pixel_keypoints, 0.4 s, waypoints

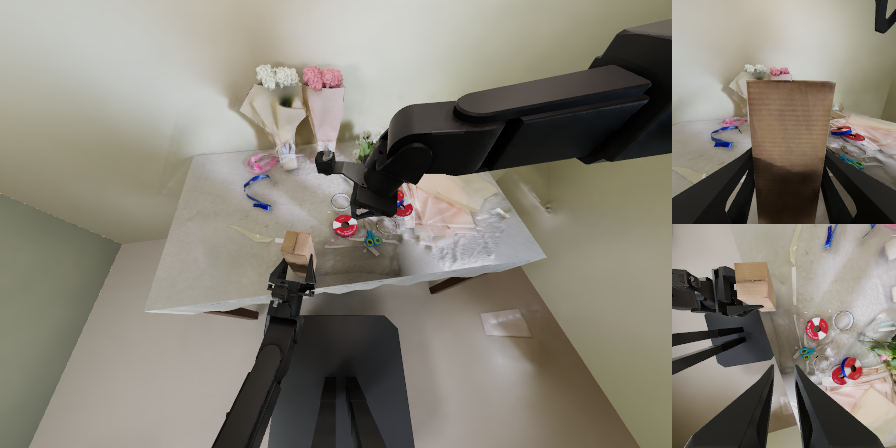R 43 -27 375, -29 44 85, 18 -85 50, 23. L -94 85 483, 14 -92 36, 99 12 -8, 57. Base. Camera 630, 0 -50 -86

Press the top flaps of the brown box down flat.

R557416494522494491525464499 L453625496478553499450547497 B500500500
